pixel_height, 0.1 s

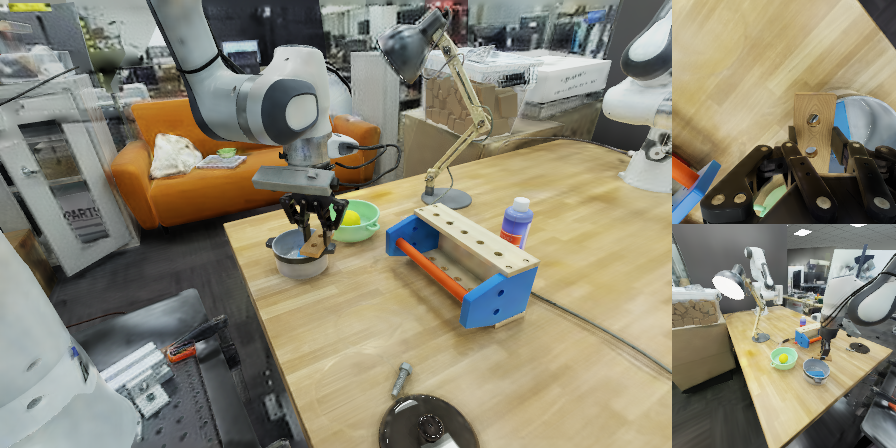R -57 355 581, 0 100 1, -93 0 36, 40. Camera 451, -3 49 87, 100 5 0

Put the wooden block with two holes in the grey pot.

R306230103498503501460
